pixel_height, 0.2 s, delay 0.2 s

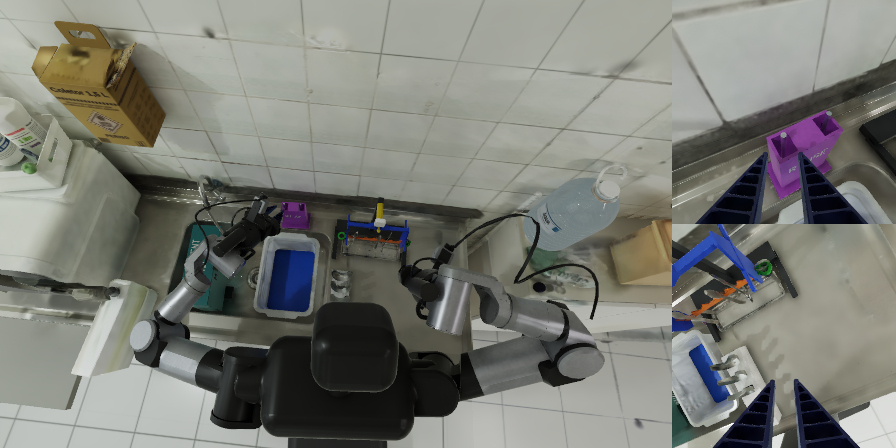R 214 904 188, 0 93 36, 82 20 -53, 19. L -184 1026 457, 45 49 75, 86 0 -52, 29. Camera 1326, 1 93 37, 100 -1 0

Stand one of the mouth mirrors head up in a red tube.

R412282422500500500499 L280208297500500500495
